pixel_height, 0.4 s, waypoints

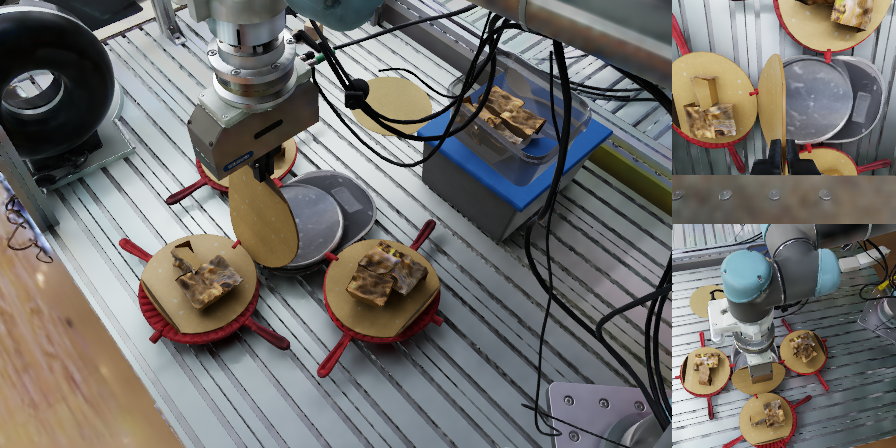R -79 548 477, 1 100 0, 77 0 64, 3. Camera 729, 2 81 59, 100 -2 0

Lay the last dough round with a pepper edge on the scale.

R277171166500498500497
